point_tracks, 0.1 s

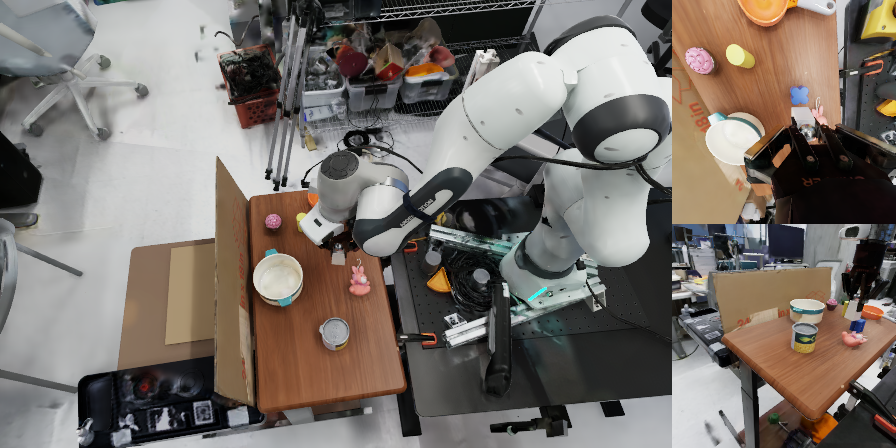R 7 70 1071, 0 52 85, 100 7 -5, 30. Camera 1049, 0 -51 -86
0: (339.0, 227.2, 0.969)
1: (328.9, 250.9, 1.072)
2: (348.8, 252.5, 1.070)

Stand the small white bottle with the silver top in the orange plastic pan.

0: (332.7, 198.4, 0.971)
1: (329.1, 224.8, 1.074)
2: (337.0, 225.5, 1.073)
